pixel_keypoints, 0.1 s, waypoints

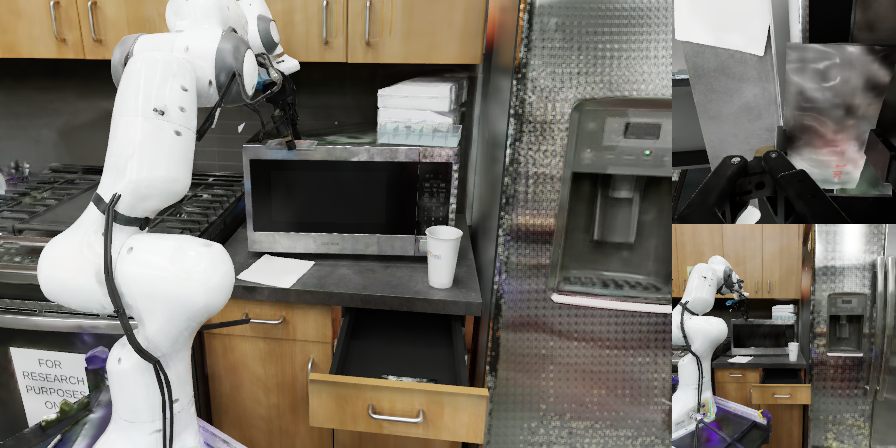R -105 -205 1395, 27 87 41, 14 -46 88, 60. Camera 608, 0 -94 -35

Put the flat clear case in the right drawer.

R446288459460364472464357448
